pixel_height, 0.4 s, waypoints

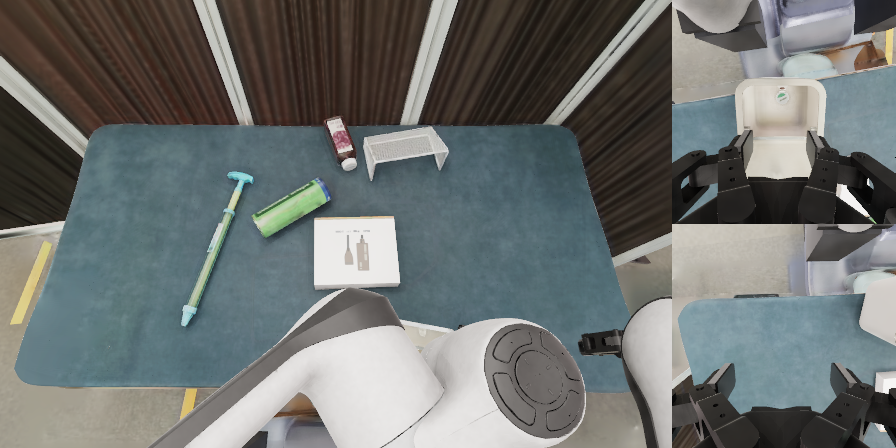R 400 550 37, 0 100 0, -100 0 5, 85. L 127 582 0, 0 100 0, -98 0 20, 48. Camera 863, -1 92 39, 100 1 0

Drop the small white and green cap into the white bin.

done
